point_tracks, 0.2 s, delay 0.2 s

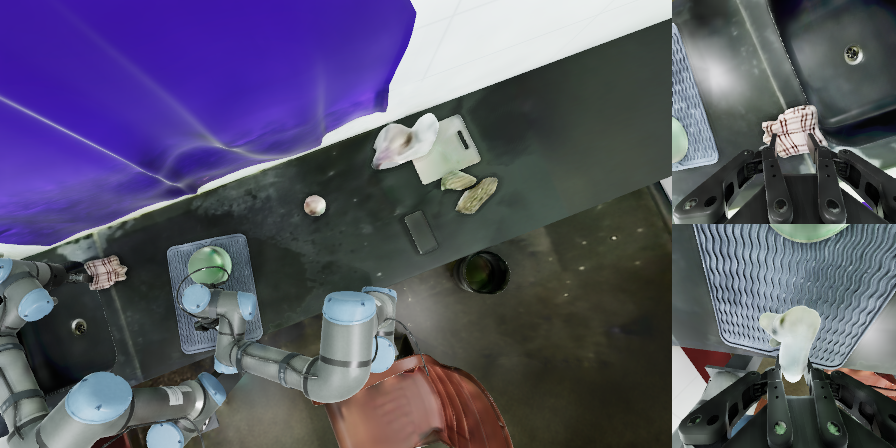R -400 350 1316, -5 48 88, 92 -32 22, 30. L -864 190 1305, 13 22 97, -99 -2 14, 43. Camera 1444, 0 -11 -99
0: (212.2, 316.0, 1.211)
1: (213.4, 328.0, 1.310)
2: (227.7, 322.5, 1.321)
10: (54.7, 276.4, 1.188)
11: (75.9, 278.8, 1.309)
12: (92.5, 279.7, 1.300)

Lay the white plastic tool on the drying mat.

0: (213.8, 315.9, 1.273)
1: (218.8, 326.0, 1.376)
2: (224.3, 323.8, 1.380)
10: (39.8, 281.9, 1.229)
11: (66.8, 280.4, 1.353)
12: (80.7, 275.9, 1.338)
